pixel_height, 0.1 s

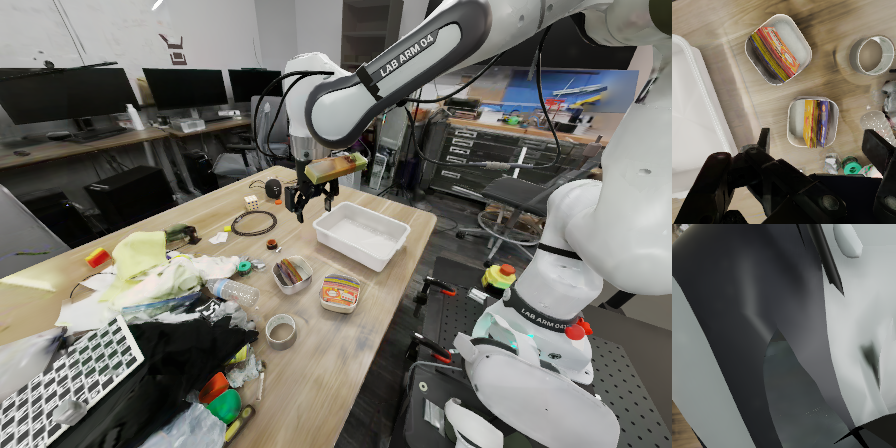R -47 337 495, 1 100 -1, -78 0 -62, 81. Camera 657, 2 59 81, 100 -3 0

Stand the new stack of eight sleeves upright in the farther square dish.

R325214334501501500502
